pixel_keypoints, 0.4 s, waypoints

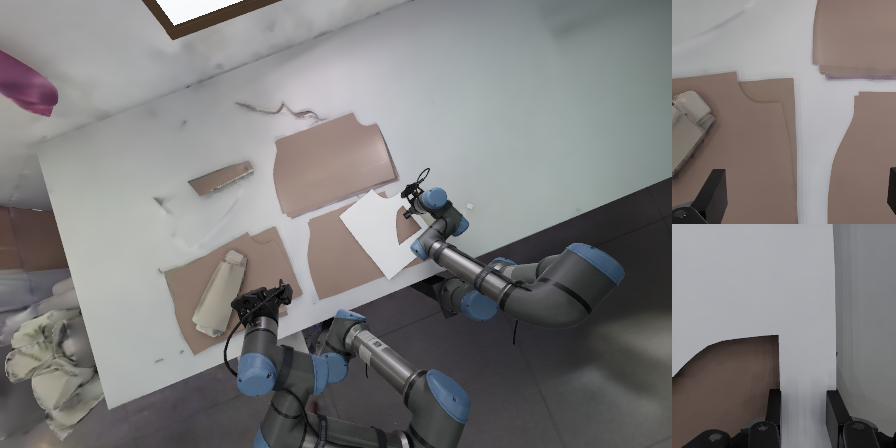R 350 -64 1231, 0 9 100, 79 -62 5, 26. L -207 190 800, -17 -37 91, 93 -37 2, 88. Camera 1238, 0 -8 -100

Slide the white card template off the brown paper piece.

R585472477575480480578476479
